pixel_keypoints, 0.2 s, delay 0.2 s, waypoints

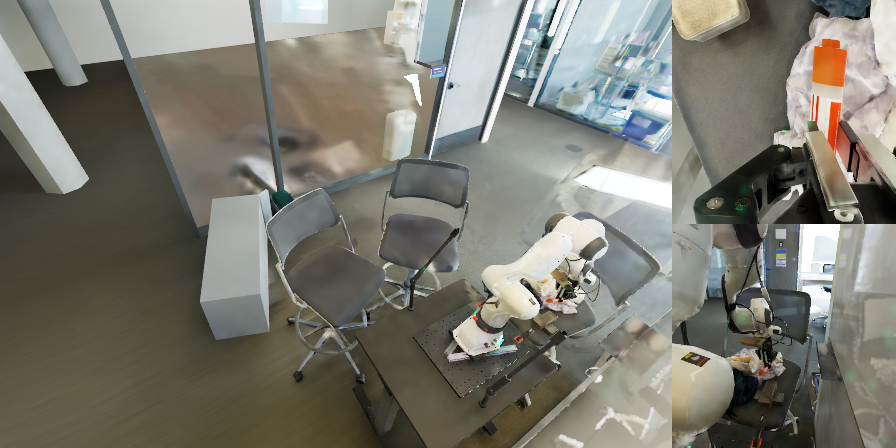R 1208 404 1732, -5 85 53, -4 -53 85, 19. Camera 1484, 0 -75 -66

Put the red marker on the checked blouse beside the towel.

R730587507723614510721610501
